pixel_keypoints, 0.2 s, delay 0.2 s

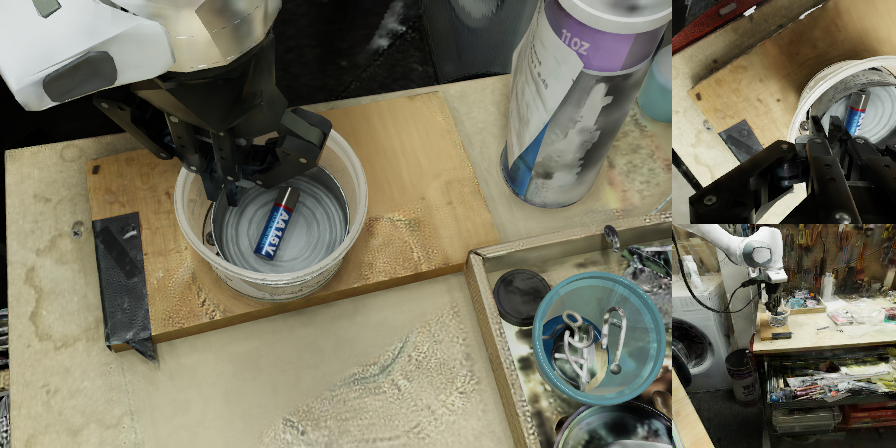R -68 -27 556, -1 44 90, 95 28 -13, 10. Camera 562, 0 -45 -89

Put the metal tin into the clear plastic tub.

R344117332318309372438358360
